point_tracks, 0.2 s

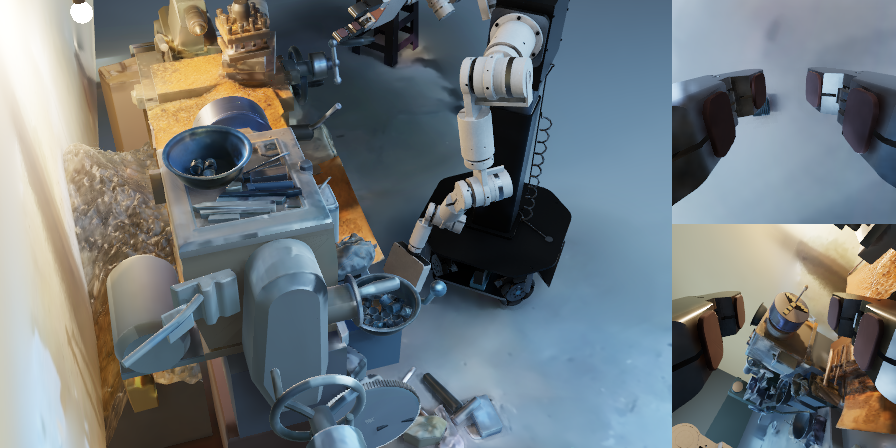R 32 -626 2511, -66 45 -61, -39 49 78, 101. L 180 333 2873, -29 84 46, -61 -53 59, 54. Base. Head 10 62. Camera 2258, 0 -74 -67
0: (370.2, 13.4, 2.584)
1: (353.9, 10.8, 2.464)
2: (338.5, 37.3, 2.558)
10: (397.1, 290.0, 2.819)
11: (379.5, 310.7, 2.895)
12: (392.8, 323.1, 2.851)
base: (0.000, 0.000, 0.000)
head: (0.172, 1.083)

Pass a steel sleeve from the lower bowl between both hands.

0: (370.1, 13.4, 2.584)
1: (353.9, 10.9, 2.464)
2: (338.5, 37.3, 2.558)
10: (397.4, 290.2, 2.817)
11: (379.9, 311.0, 2.893)
12: (393.0, 323.1, 2.851)
head: (0.172, 1.081)
